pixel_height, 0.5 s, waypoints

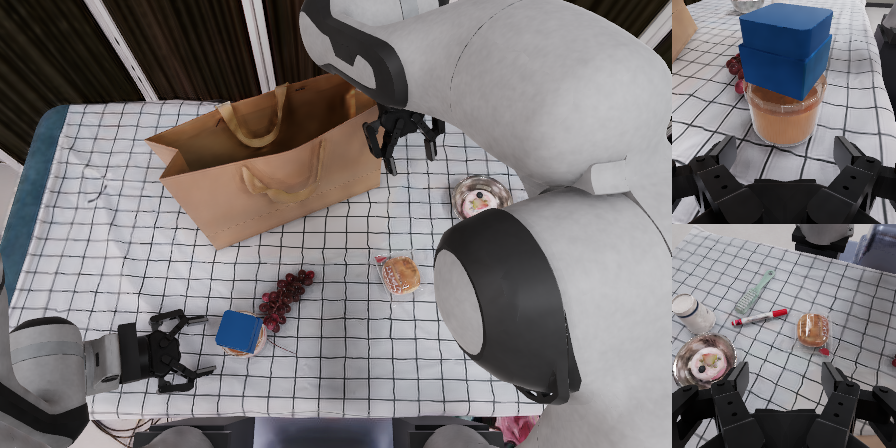R 135 628 374, 27 80 -54, -92 5 -38, 65. L -242 820 81, 83 50 24, 27 1 -96, 85. Camera 860, 0 93 37, 100 0 0

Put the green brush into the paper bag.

R474241111470499493499 L208344040500500500501
